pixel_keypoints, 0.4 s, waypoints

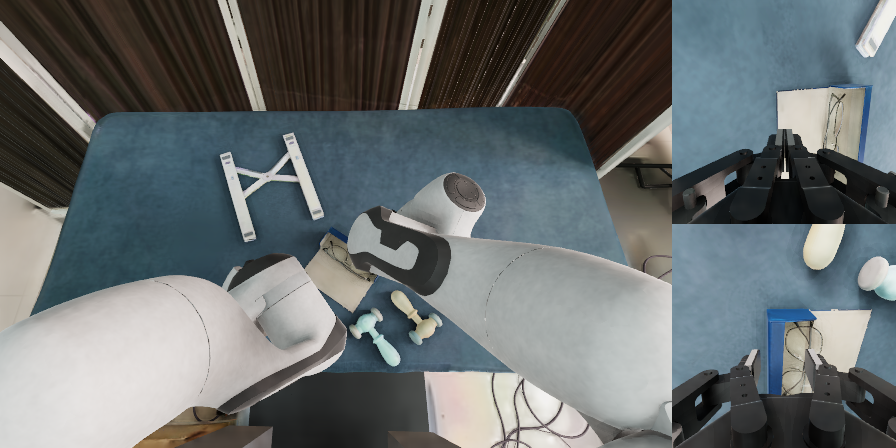R 100 67 823, -26 35 90, -54 72 -44, 40. L -78 141 807, 29 -4 96, 50 -85 -18, 1. Camera 870, 0 -39 -92

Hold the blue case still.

R568519501551527503537561499 L441616500466592501463601500
